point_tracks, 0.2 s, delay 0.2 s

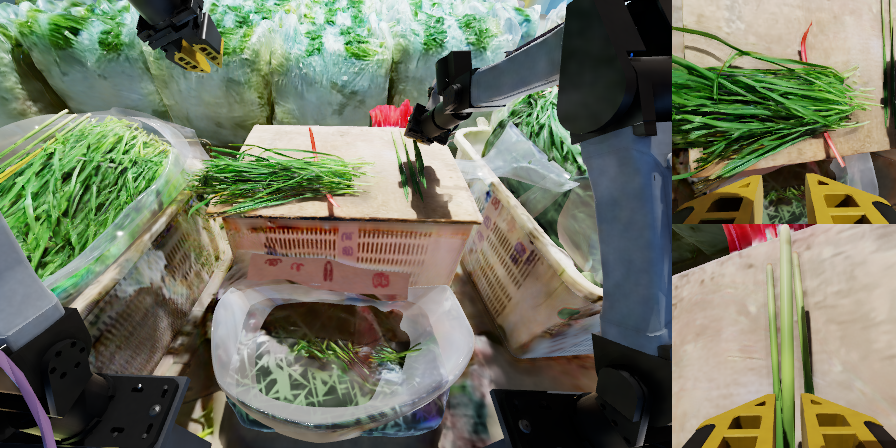R 202 -232 719, -21 -2 98, 92 33 21, 8. L -207 -268 454, 33 32 89, 94 -20 -28, 17. Camera 404, 0 -72 -69
0: (440.3, 119.0, 0.601)
1: (408.9, 133.2, 0.716)
2: (418.1, 137.5, 0.722)
10: (140.3, -18.2, 0.347)
11: (219.9, 57.4, 0.448)
12: (201.6, 65.8, 0.459)

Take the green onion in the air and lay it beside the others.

0: (445.4, 123.4, 0.634)
1: (414.4, 136.5, 0.748)
2: (422.4, 139.9, 0.754)
10: (140.4, -18.2, 0.347)
11: (220.0, 57.4, 0.448)
12: (201.5, 65.8, 0.459)
